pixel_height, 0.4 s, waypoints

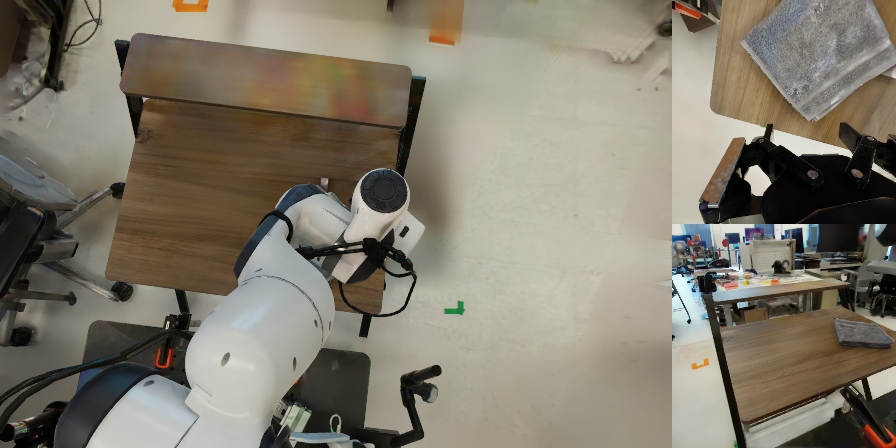R 72 992 183, 0 100 -1, -18 1 98, 87. Camera 1072, 0 98 20, 100 0 0

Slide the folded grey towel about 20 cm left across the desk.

R375228050501513500500
